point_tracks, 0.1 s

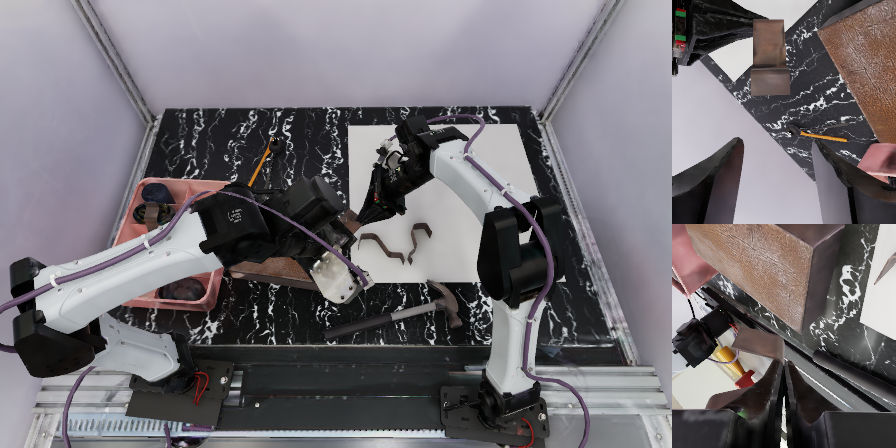R 53 -11 837, -67 41 61, 74 44 51, 2. L -27 3 695, 42 7 90, -65 72 25, 47. Camera 852, -1 -51 -86
0: (405.4, 192.5, 0.763)
1: (357.3, 216.4, 0.831)
2: (364.7, 221.1, 0.843)
10: (283.4, 220.4, 0.587)
11: (308.8, 239.4, 0.703)
12: (333.0, 212.0, 0.687)

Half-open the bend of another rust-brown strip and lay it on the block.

0: (408.4, 193.3, 0.755)
1: (357.9, 216.1, 0.820)
2: (364.3, 220.4, 0.831)
10: (295.9, 220.7, 0.604)
11: (318.7, 237.1, 0.721)
12: (343.2, 211.8, 0.702)
